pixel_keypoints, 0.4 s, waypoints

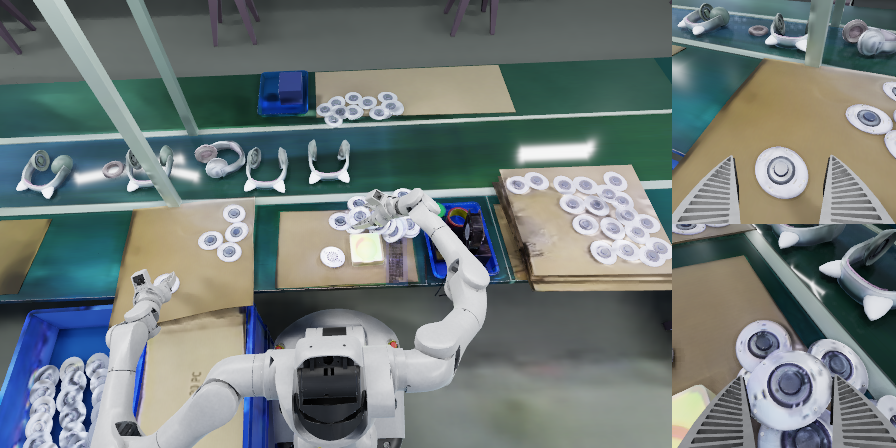R 99 -30 1624, -52 12 85, 45 -81 38, 92. L -617 197 1426, -28 -20 94, 92 -35 20, 100. Camera 1414, -3 -53 -85

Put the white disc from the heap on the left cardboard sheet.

R533477465509499468520468466 L319603500341574501304595499
